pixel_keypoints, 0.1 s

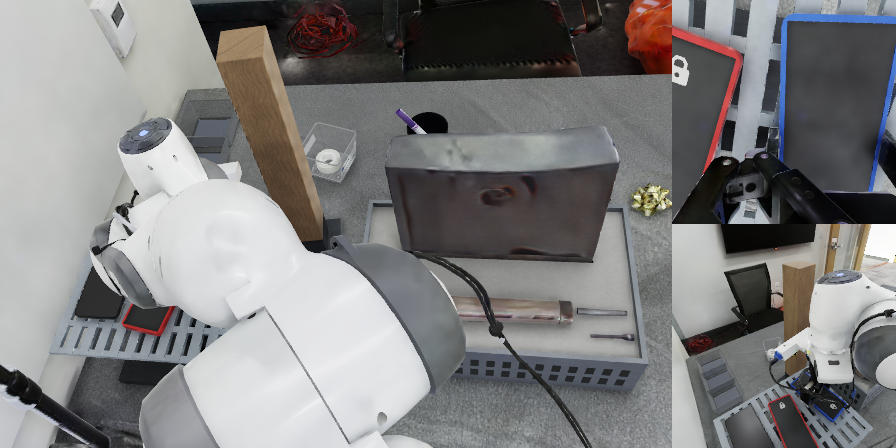R -171 88 1030, 16 57 81, 99 -11 -12, 71. Camera 1066, -16 -56 -81

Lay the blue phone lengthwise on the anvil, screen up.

R365504480368571481414563483
